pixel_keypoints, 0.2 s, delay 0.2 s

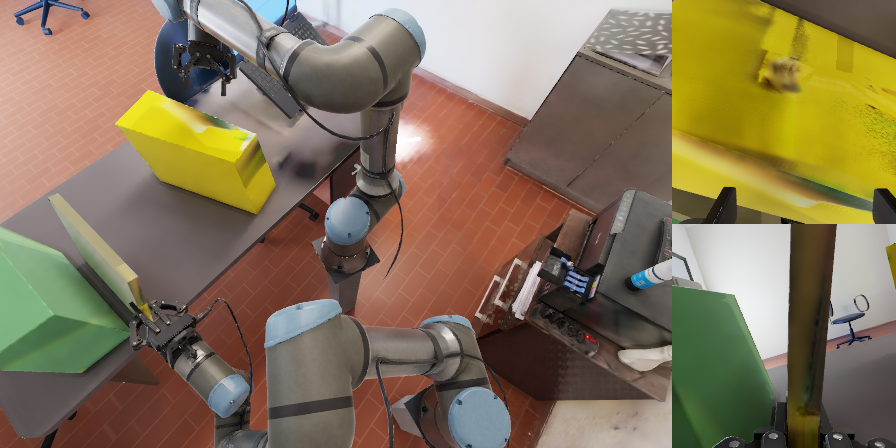R -449 183 761, -77 -56 30, 60 -51 61, 20. L -337 -336 857, -16 90 40, 99 13 10, 88. Camera 881, 0 -47 -88

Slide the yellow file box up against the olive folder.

R316674495280627505288617483 L393263598405338568369324587
